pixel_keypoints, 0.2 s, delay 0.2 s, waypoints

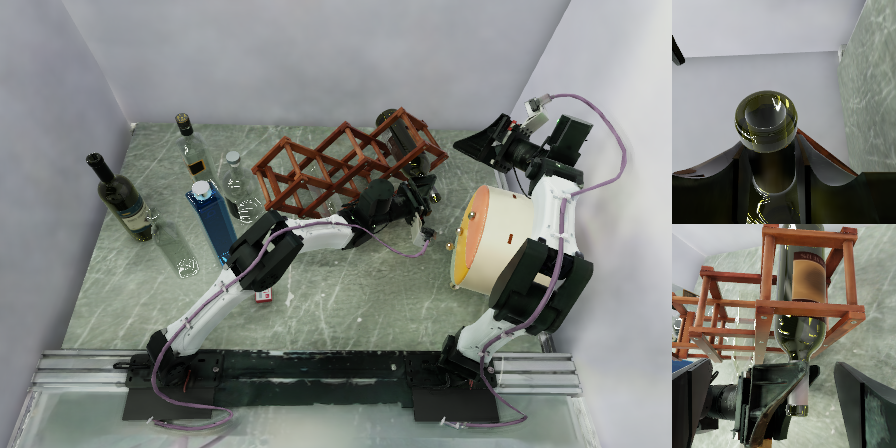R 301 -168 904, -59 -53 61, 68 9 73, 87. L 235 -98 1005, 93 -28 25, -8 51 86, 27. Camera 947, 4 -52 -85

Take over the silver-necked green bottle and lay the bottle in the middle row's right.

R680423501623379501644395501 L549470520590457513592451538
